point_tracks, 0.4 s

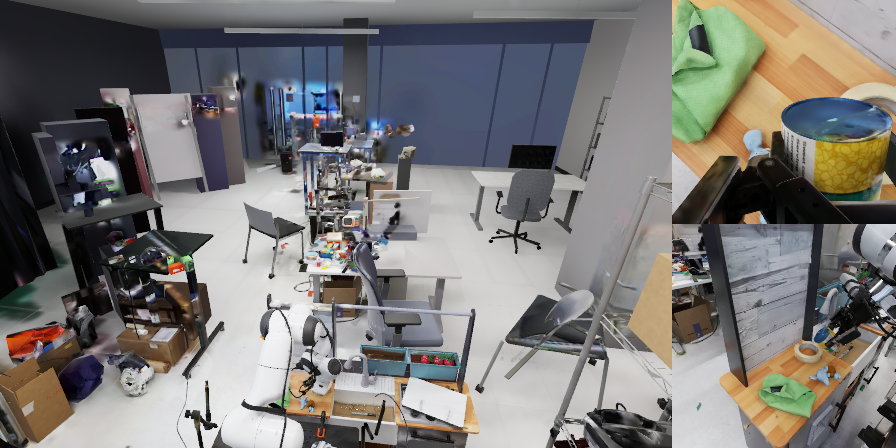R -122 791 1731, -34 53 78, 81 -25 52, 64. Camera 1710, 0 -92 -40
0: (319.1, 376.0, 1.637)
1: (304.8, 384.3, 1.709)
2: (318.9, 376.2, 1.753)

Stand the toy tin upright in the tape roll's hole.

0: (330.2, 381.9, 1.649)
1: (321.0, 384.9, 1.744)
2: (329.2, 382.4, 1.759)
